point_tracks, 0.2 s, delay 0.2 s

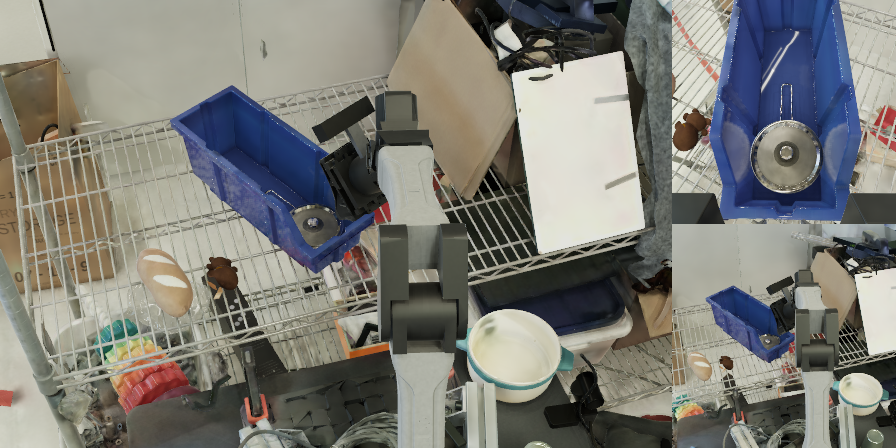R 19 -20 1335, -50 13 86, 71 -50 49, 26. Camera 1116, 0 -67 -74
0: (392.9, 198.5, 1.233)
1: (337.8, 218.0, 1.324)
2: (359.3, 203.1, 1.347)

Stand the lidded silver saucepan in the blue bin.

0: (396.5, 196.2, 1.217)
1: (340.9, 214.4, 1.310)
2: (363.2, 199.0, 1.332)
